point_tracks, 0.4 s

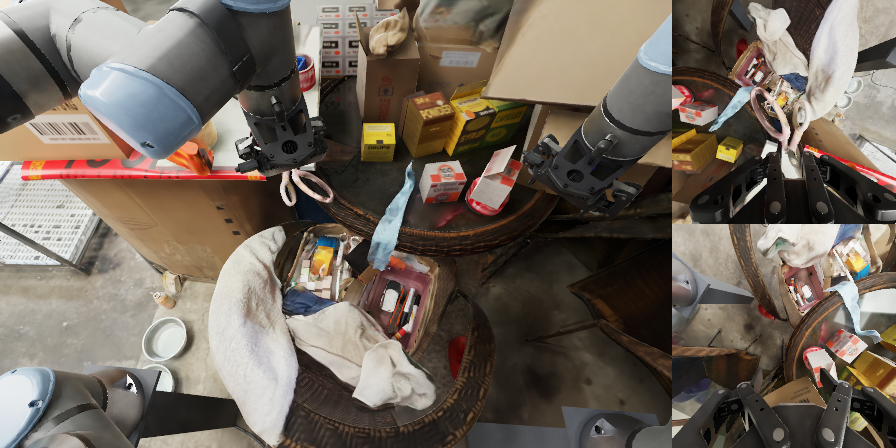R 378 -45 551, 18 39 91, -65 -64 40, 87. L -81 -101 545, -1 33 94, -94 32 -13, 25. Camera 739, -3 -51 -86
0: (594.0, 157.9, 0.443)
1: (585.4, 217.5, 0.530)
2: (527.9, 179.5, 0.573)
10: (276.9, 119.9, 0.432)
11: (275.6, 168.8, 0.543)
12: (300.9, 161.0, 0.548)

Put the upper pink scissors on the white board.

0: (593.9, 157.8, 0.443)
1: (585.6, 217.6, 0.530)
2: (527.7, 179.3, 0.573)
10: (223.7, 67.9, 0.481)
11: (239.0, 120.6, 0.592)
12: (249.6, 117.6, 0.595)
